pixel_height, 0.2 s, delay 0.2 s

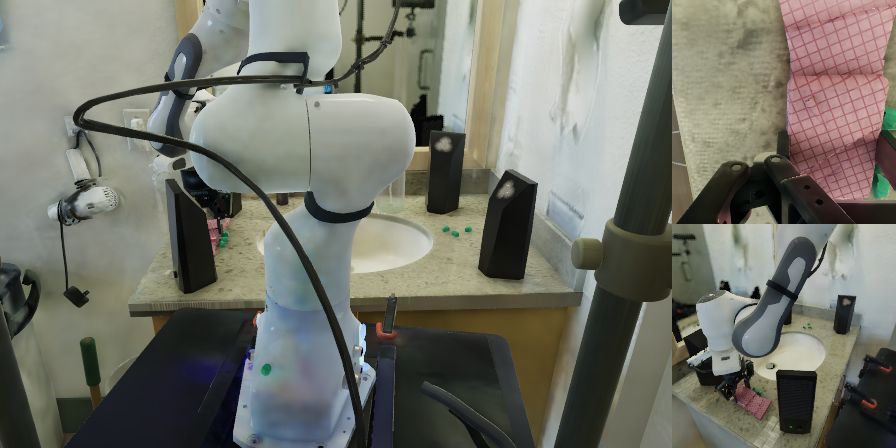R -309 505 1104, 5 100 -2, 100 -5 1, 60. Camera 526, 0 40 91, 100 0 0

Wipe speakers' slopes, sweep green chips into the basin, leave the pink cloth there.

R236231024502502500460
